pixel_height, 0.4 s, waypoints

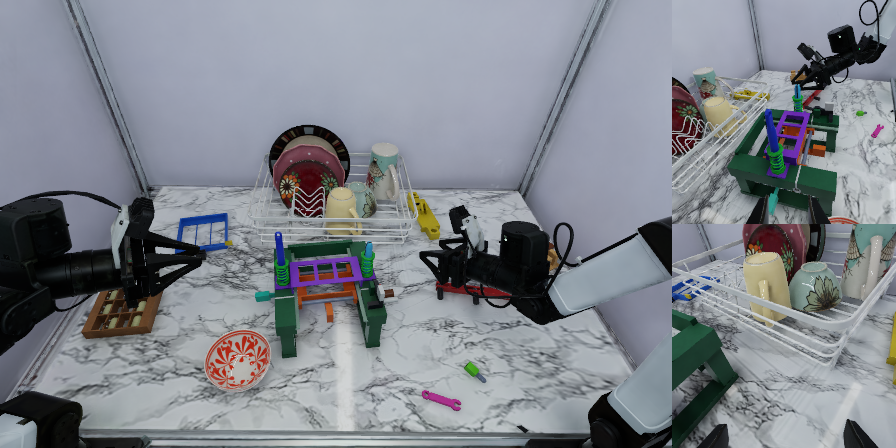R 215 532 550, -63 30 71, 77 13 63, 65. L -212 393 387, 88 19 43, 42 7 -90, 24. Camera 652, 1 64 77, 100 -2 0

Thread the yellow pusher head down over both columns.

R448237066484551481501 L190257258500500500499
